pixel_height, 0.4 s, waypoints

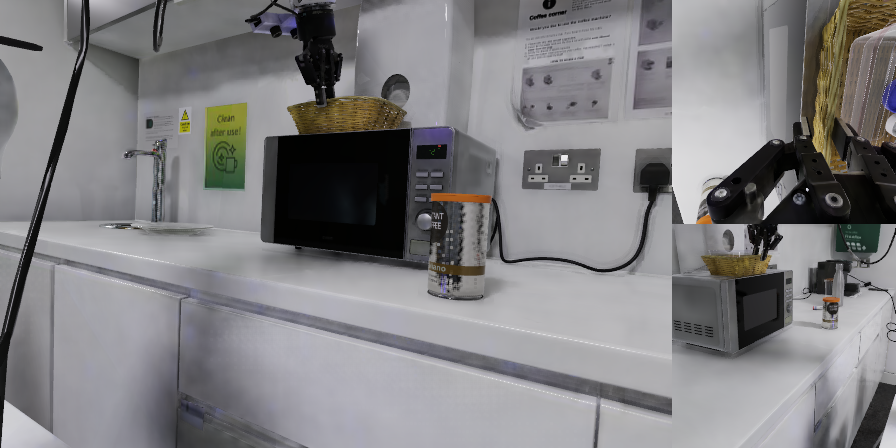R -30 -204 872, 17 95 24, 53 -30 79, 27. Camera 116, 0 5 100, 100 -5 0

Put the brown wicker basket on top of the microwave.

R313058392502499500530
